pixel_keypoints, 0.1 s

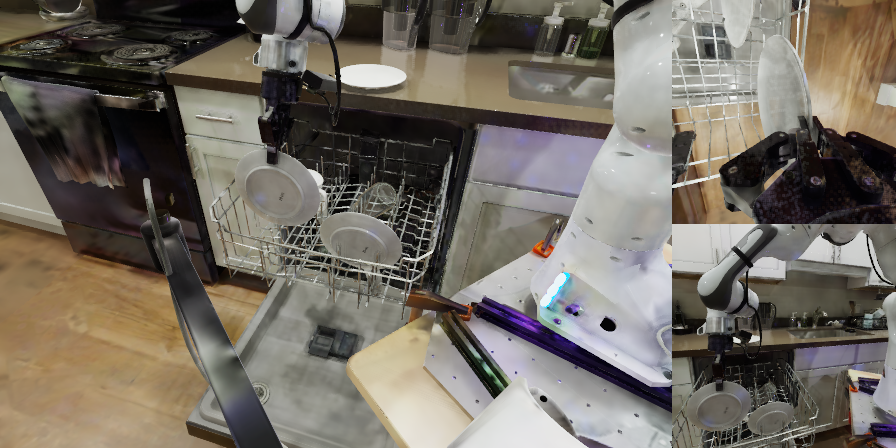R -128 -137 845, -14 94 31, -25 27 -93, 6. Camera 387, 0 -80 -61

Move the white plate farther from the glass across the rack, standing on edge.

R437324532436409525432412533
